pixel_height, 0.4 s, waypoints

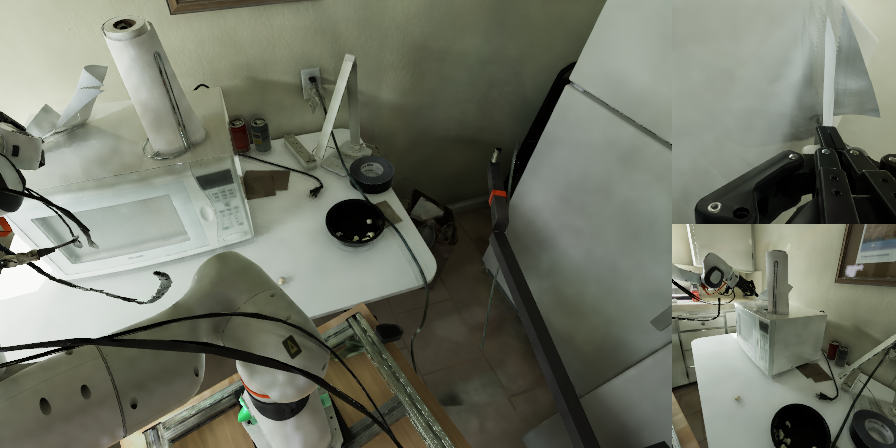R -692 492 702, -24 56 79, -46 -78 41, 3. Camera 862, 0 74 67, 100 0 0

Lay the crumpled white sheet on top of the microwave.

R041149350496499502535
